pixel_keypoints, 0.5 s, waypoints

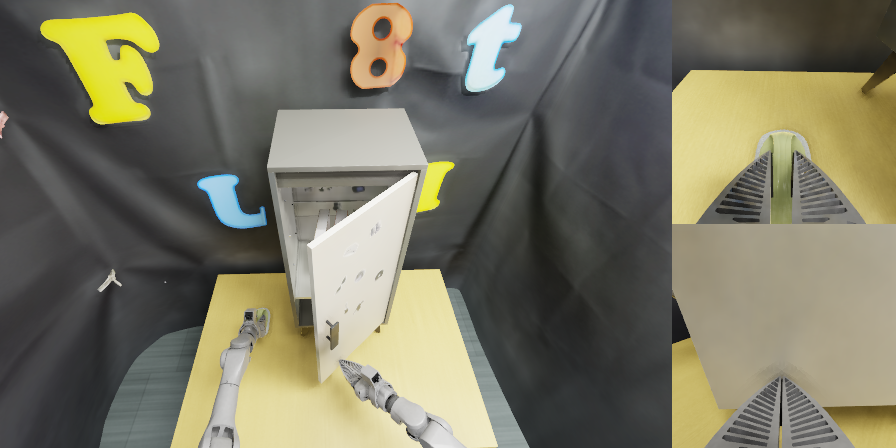R 22 519 1178, -63 -18 76, 73 -47 50, 0. L -352 431 1459, -4 -5 100, 100 -4 4, 23. Camera 1400, 1 -70 -71

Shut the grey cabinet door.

R521716520498693519502688519 L418651511431636510416637509
